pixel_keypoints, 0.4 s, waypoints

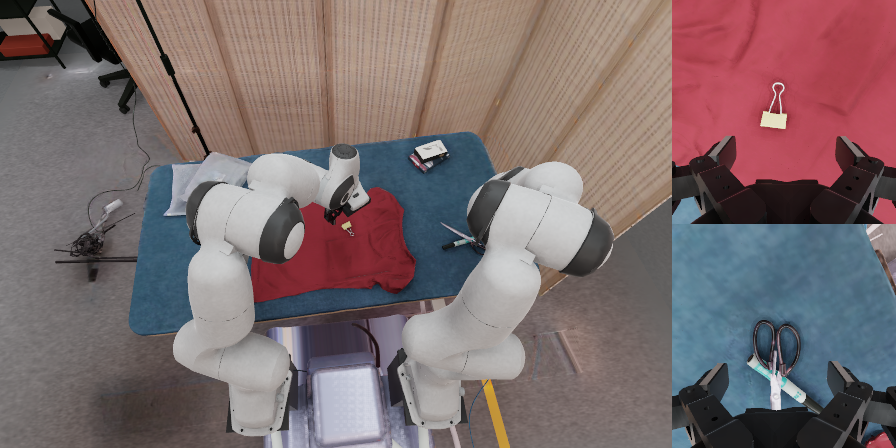R 536 47 1213, -15 43 89, -47 76 -45, 85. L 27 -29 1254, 1 51 86, -80 52 -30, 85. Camera 1167, -1 -51 -86

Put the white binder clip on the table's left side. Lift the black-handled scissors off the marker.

R679498502662503502654539502 L510458507498499507520476507
